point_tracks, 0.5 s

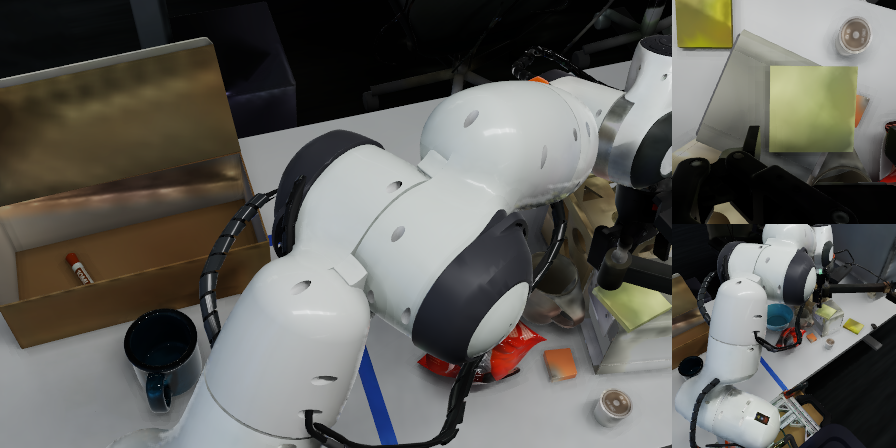R 405 65 1137, 11 76 64, -87 38 -31, 89. Camera 1129, 0 -62 -79
0: (645.5, 203.4, 1.059)
1: (664.0, 255.9, 1.153)
2: (602.8, 288.1, 1.120)

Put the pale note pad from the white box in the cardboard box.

0: (644.0, 228.0, 1.086)
1: (662.2, 277.7, 1.180)
2: (602.0, 309.2, 1.147)
